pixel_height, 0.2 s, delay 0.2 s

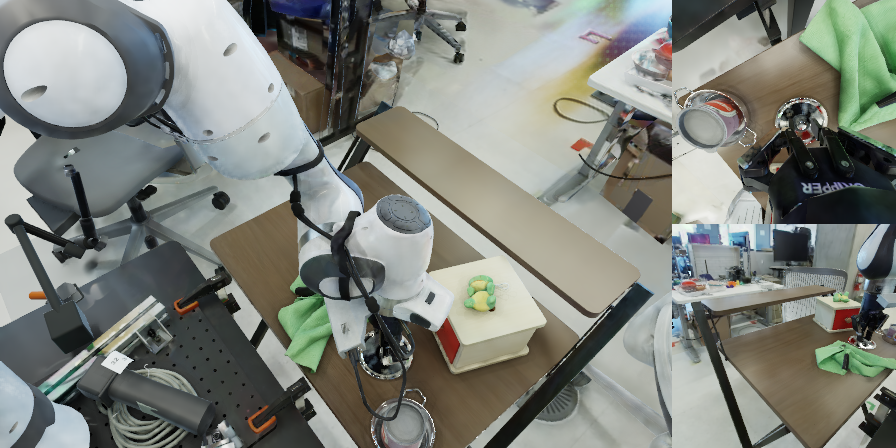R 84 781 400, 0 100 -2, -24 2 97, 36. Camera 806, 0 75 66, 100 0 0

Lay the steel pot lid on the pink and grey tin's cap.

R385349020502499500501
